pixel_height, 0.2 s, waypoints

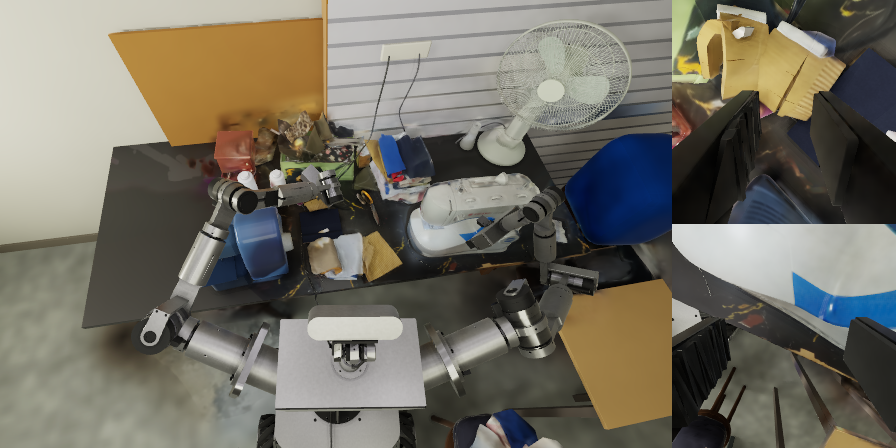R 496 1033 517, -3 97 25, 80 -13 59, 72. L -45 1092 720, -13 91 39, 70 37 -61, 30. Camera 1233, 2 88 48, 100 -2 0

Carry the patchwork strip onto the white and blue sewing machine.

R480237201 L317197140490517504501
